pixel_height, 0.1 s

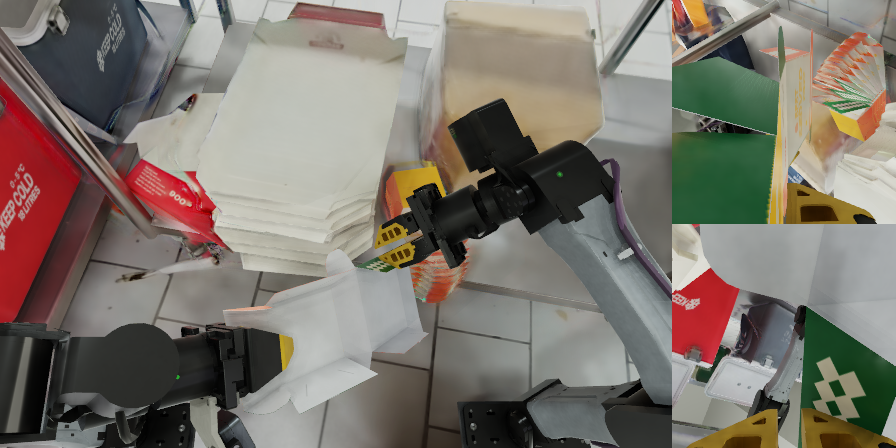R 62 563 233, -79 60 -15, 41 32 -85, 6. L -59 500 96, 79 54 29, -60 76 25, 2. Camera 875, 0 90 43, 100 0 0

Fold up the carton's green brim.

R386249312500500500499 L281347376500500500498
